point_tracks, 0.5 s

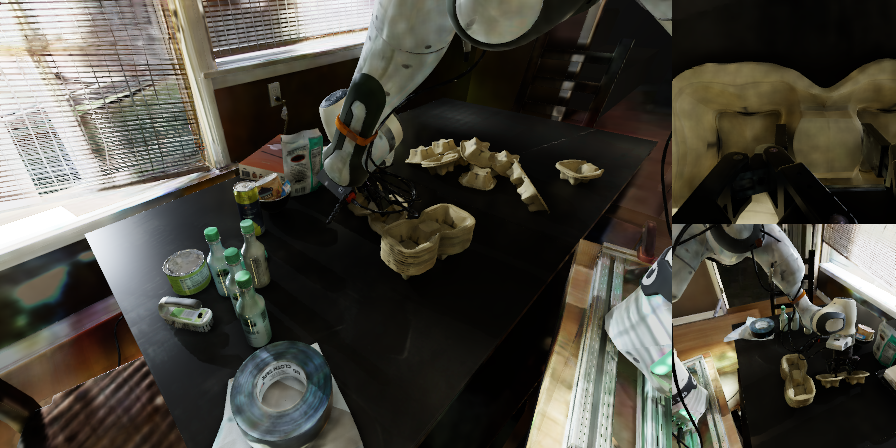R 115 -45 921, 35 63 70, -50 -50 71, 56. Camera 540, -4 -81 -58
0: (364.9, 176.4, 0.838)
1: (385.9, 214.3, 0.894)
2: (369.7, 201.5, 0.948)

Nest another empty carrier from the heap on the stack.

0: (364.9, 164.1, 0.816)
1: (381.9, 200.5, 0.886)
2: (374.0, 194.6, 0.912)
